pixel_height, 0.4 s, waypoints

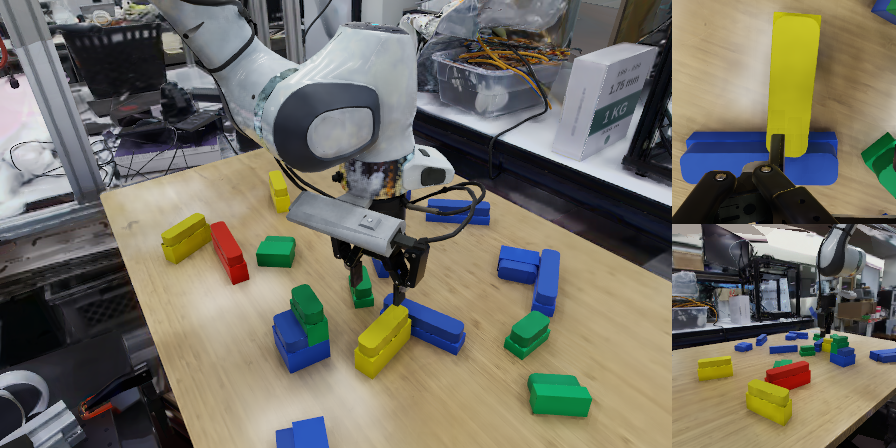R 39 424 463, 1 100 -2, -80 2 59, 65. Camera 512, -3 56 83, 100 5 0

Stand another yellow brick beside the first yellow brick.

R381310084502509501501
